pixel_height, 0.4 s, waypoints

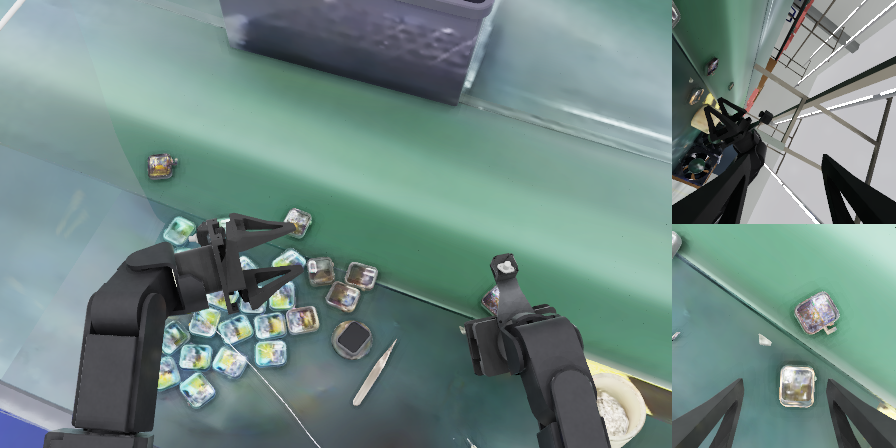R 212 992 398, -10 89 44, 97 0 23, 64. L -56 871 461, 96 2 28, -13 -84 52, 56. Camera 1054, 0 87 50, 100 0 0

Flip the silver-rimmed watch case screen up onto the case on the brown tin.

R507352032497503500502 L289249185500500500501
